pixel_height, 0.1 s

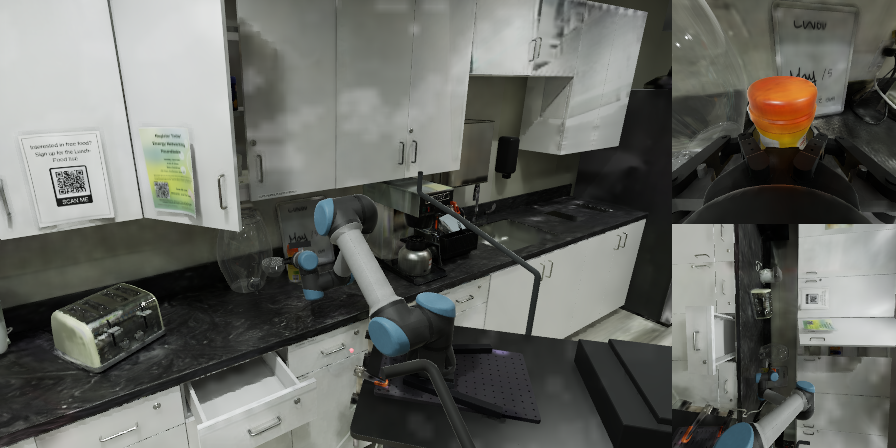R -184 755 1720, -27 38 88, 95 0 30, 70. Camera 901, 0 32 95, 100 0 0

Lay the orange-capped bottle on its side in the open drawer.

R295259154501500500460
